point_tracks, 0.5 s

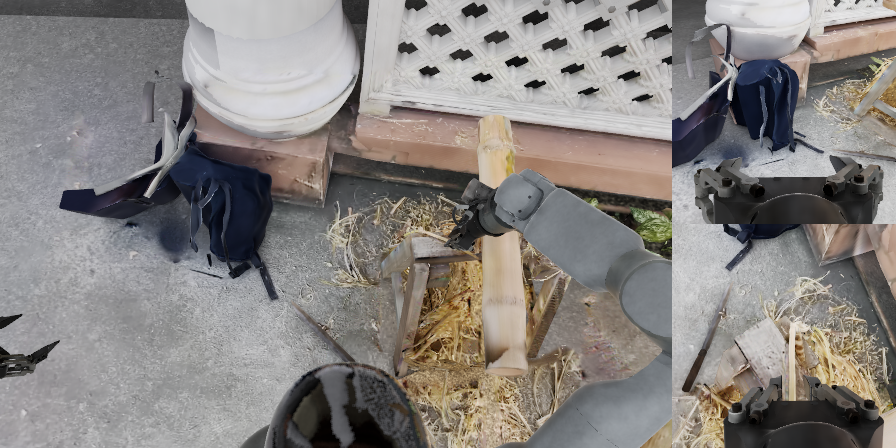R 250 37 1190, -25 26 93, 47 -81 35, 23. L -565 199 1022, 41 -32 85, 85 46 -24, 97. Camera 1551, 1 -46 -89
0: (475.4, 226.5, 1.078)
1: (445.2, 248.7, 1.182)
2: (452.8, 232.7, 1.197)
10: (-23.8, 362.9, 0.920)
11: (60.8, 344.9, 1.008)
12: (16.7, 313.5, 1.036)

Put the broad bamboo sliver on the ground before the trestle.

0: (475.5, 228.4, 1.084)
1: (447.7, 246.5, 1.192)
2: (451.2, 239.0, 1.199)
